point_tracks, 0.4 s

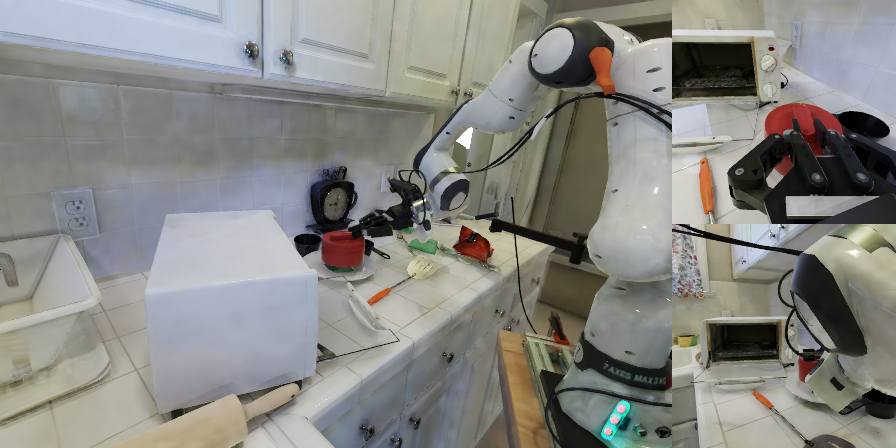R 50 22 932, -93 29 -21, -30 -30 90, 25. Camera 417, 6 -95 -30
0: (393.6, 219.5, 0.958)
1: (357.3, 234.9, 0.912)
2: (351.5, 229.6, 0.953)

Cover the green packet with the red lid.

0: (391.4, 231.3, 0.972)
1: (353.5, 244.7, 0.940)
2: (351.2, 242.1, 0.958)
